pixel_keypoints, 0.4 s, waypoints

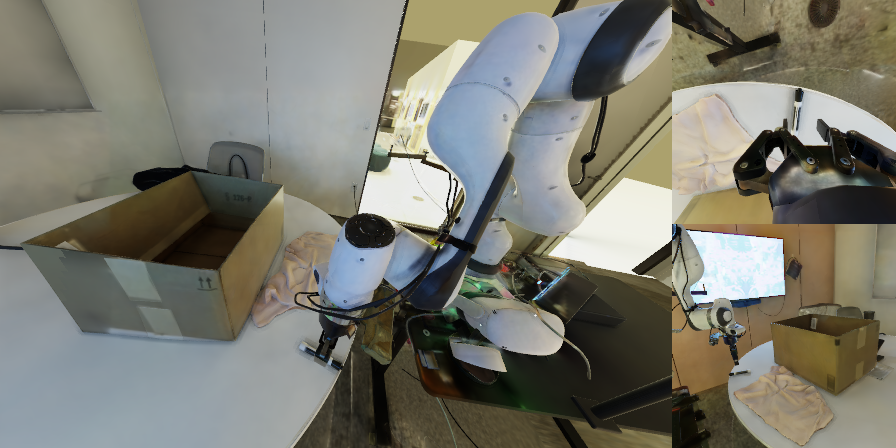R -21 284 444, -20 81 54, -34 46 -82, 54. Camera 553, 14 -84 -53

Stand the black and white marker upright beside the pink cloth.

R503668578499679569486728568
